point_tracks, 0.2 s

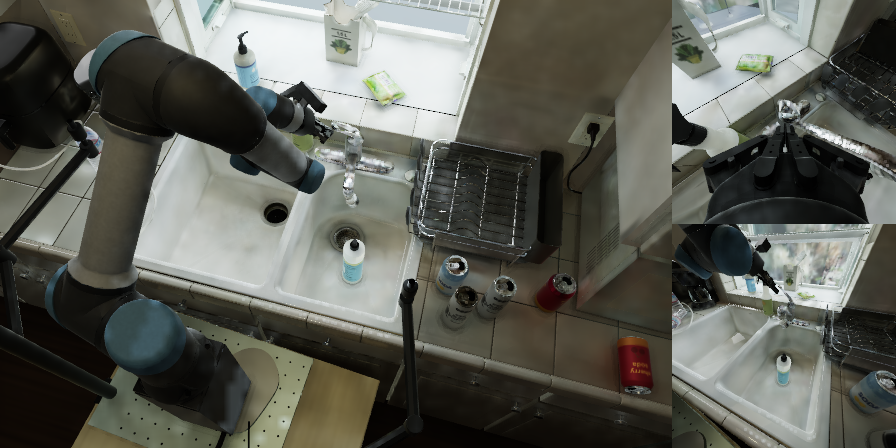R -24 -250 1317, 53 6 84, 57 71 -41, 1. Camera 1210, 0 -50 -86
0: (300.7, 120.5, 1.216)
1: (324.9, 128.8, 1.322)
2: (329.3, 133.7, 1.313)

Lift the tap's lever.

0: (287.4, 121.8, 1.191)
1: (309.2, 125.6, 1.304)
2: (321.8, 140.3, 1.279)
